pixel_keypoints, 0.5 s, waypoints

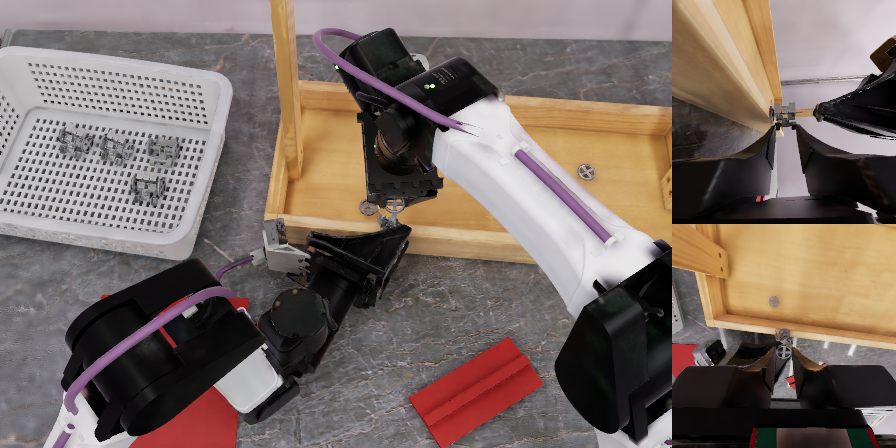R 69 -36 822, -1 9 100, 100 -7 2, 24. L 73 19 860, 47 -77 43, 2 -48 -88, 31. Camera 841, 0 -47 -88

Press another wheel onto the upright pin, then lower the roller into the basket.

R571435508551457507568457506 L514643500560517516558528485
